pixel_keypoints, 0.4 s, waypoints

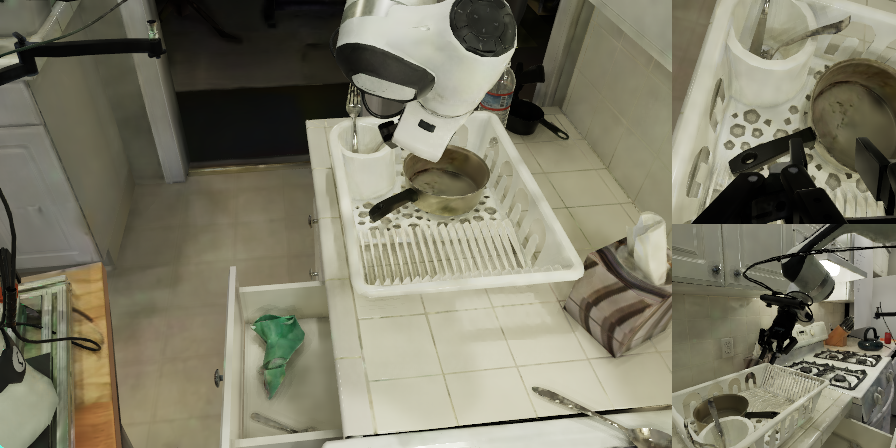R 122 -133 847, -5 16 99, 94 -33 10, 33. Camera 706, 0 -73 -68

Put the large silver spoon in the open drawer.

R650402363616498355642471369
